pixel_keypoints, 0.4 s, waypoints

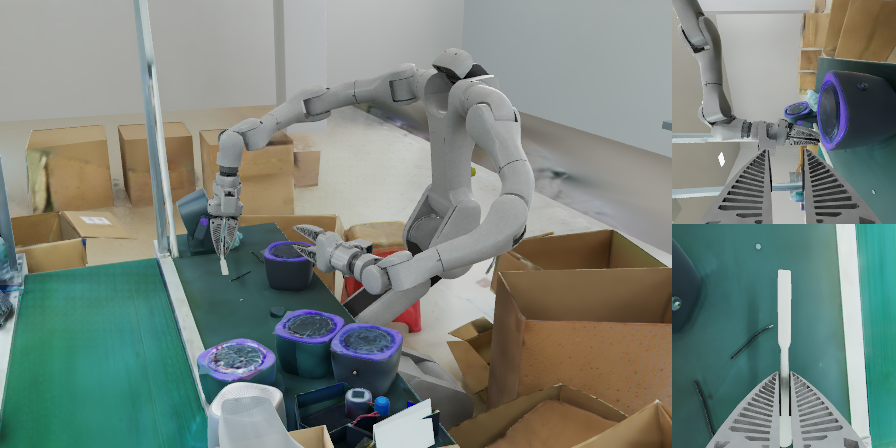R -346 82 2068, -12 95 28, -96 -5 -27, 12. L -100 35 1845, -64 -26 72, 0 94 34, 42. Camera 858, 0 -94 -34

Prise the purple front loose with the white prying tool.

R398455501398512500392512502 L489551507461544506461517507
